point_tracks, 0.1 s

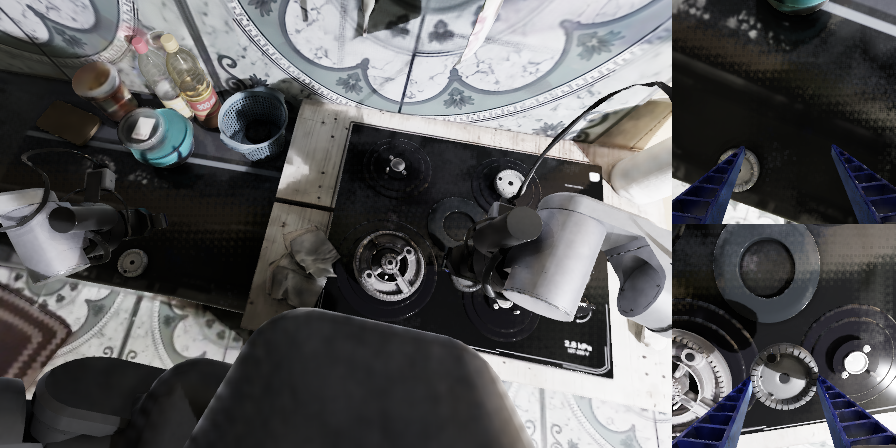R 246 94 625, 6 16 99, 94 32 -11, 64. L -421 1 736, -7 -9 99, 98 -19 6, 86. Camera 800, 0 -32 -95
0: (493.3, 273.5, 0.506)
1: (445.5, 266.8, 0.629)
2: (490.0, 281.9, 0.620)
10: (112.8, 230.7, 0.617)
11: (169.1, 220.0, 0.739)
12: (120.5, 229.0, 0.733)

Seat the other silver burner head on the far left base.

0: (498.3, 278.9, 0.506)
1: (453.9, 272.6, 0.628)
2: (489.6, 285.0, 0.620)
10: (98.3, 247.0, 0.613)
11: (157.9, 234.3, 0.735)
12: (108.5, 242.6, 0.729)
